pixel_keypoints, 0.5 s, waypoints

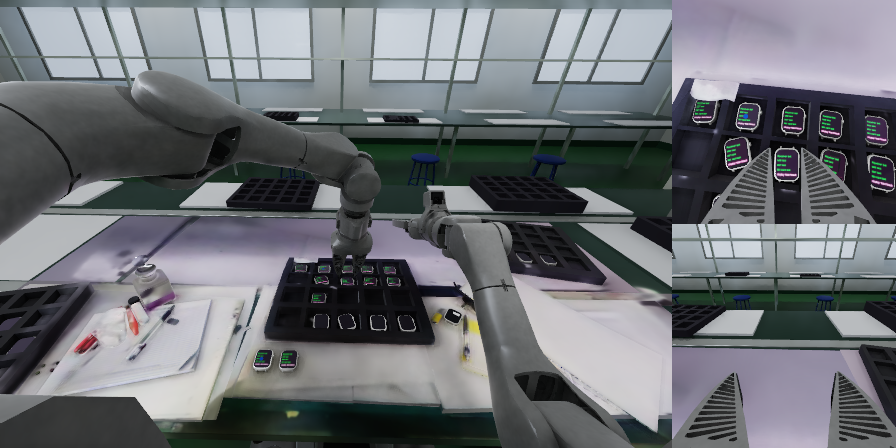R 251 -6 872, 1 -8 100, 100 0 -1, 119. L 31 136 779, -5 70 71, 100 -3 9, 34. Base. Camera 553, 1 -86 -51

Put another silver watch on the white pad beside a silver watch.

R589502500 L515530499522570499500571498 B500500500
